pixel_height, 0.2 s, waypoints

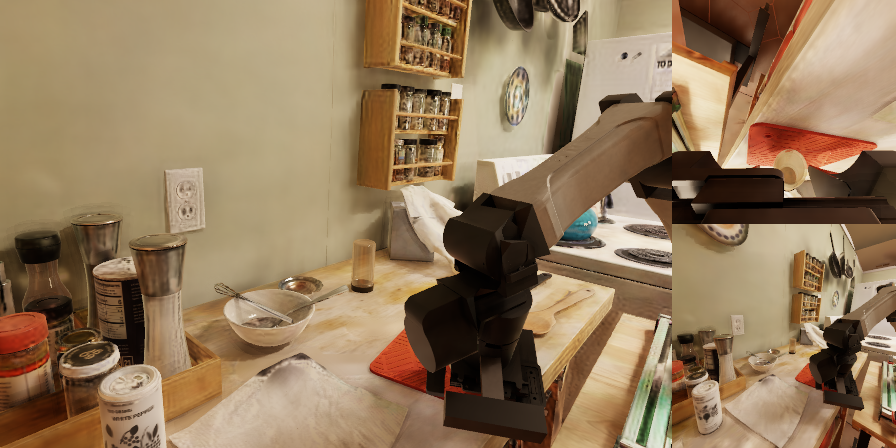R 199 300 500, 12 87 48, -97 1 23, 74. Camera 336, 1 23 97, 100 -3 0

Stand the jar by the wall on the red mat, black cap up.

R469353034472501507499
